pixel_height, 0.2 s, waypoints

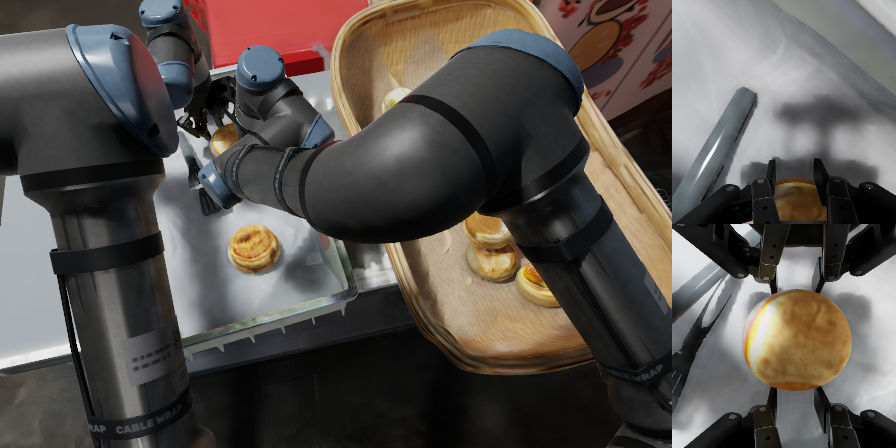R -191 849 601, -22 96 15, 57 0 82, 38. L -282 853 666, 5 100 -3, 57 0 82, 39. Camera 894, -1 89 45, 100 1 0

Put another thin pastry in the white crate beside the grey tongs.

R251154042501500500501 L214132038500500500499
